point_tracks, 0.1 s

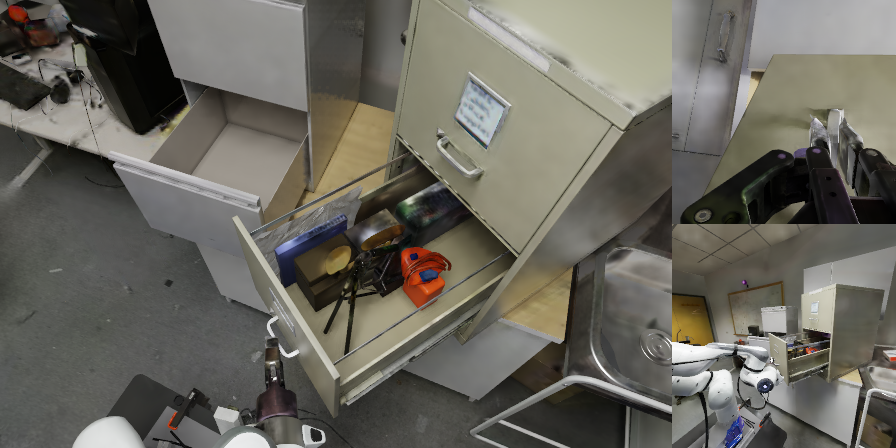R -129 246 896, -16 -65 74, 1 -75 -66, 15. Camera 1104, 1 -56 -83
0: (276.1, 400.4, 0.807)
1: (273.5, 349.4, 0.907)
2: (272.1, 339.7, 0.884)

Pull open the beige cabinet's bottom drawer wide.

0: (270.7, 405.4, 0.797)
1: (267.9, 352.1, 0.895)
2: (266.2, 345.0, 0.878)
